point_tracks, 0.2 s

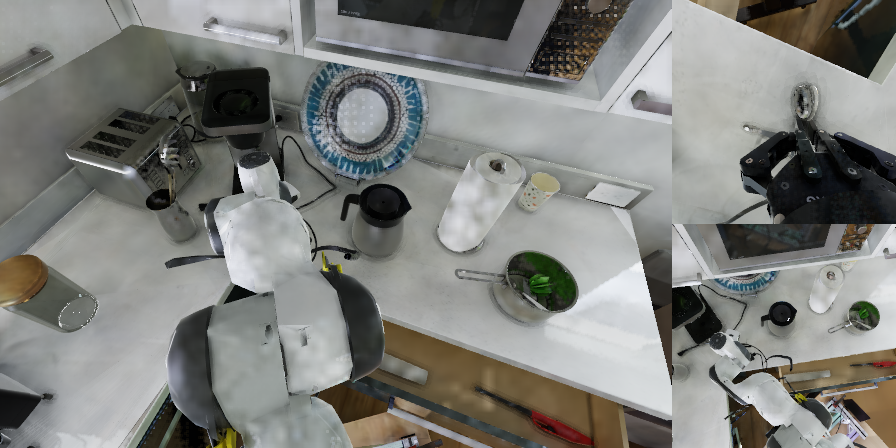R -174 62 944, 0 59 81, -100 0 1, 13. Camera 815, 0 -59 -81
0: (272.0, 220.6, 0.847)
1: (284.2, 244.3, 0.944)
2: (273.2, 244.3, 0.944)

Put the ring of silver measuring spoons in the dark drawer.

0: (272.3, 221.6, 0.846)
1: (282.2, 245.1, 0.943)
2: (275.6, 245.1, 0.943)
